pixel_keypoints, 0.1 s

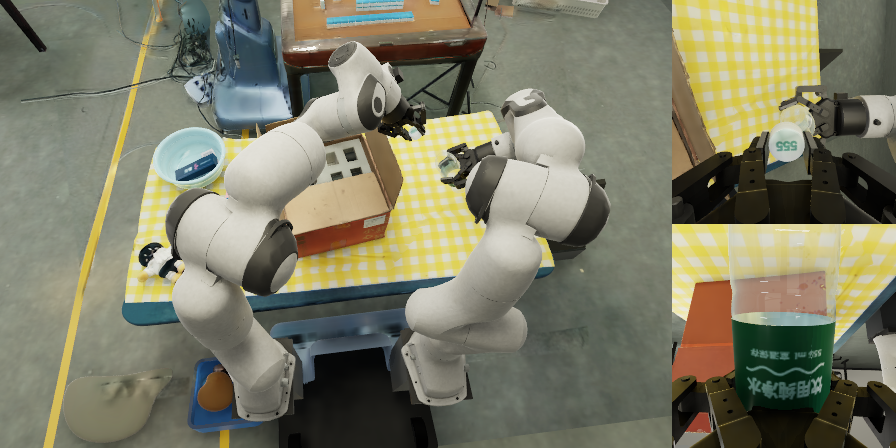R 322 -154 1152, -83 29 47, 5 88 -47, 45. L 207 -244 1018, 59 31 74, 80 -28 -52, 30. Camera 1192, -1 -48 -88

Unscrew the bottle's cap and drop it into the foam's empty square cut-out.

R649430526607431509607442526 L549328495573366504566367490
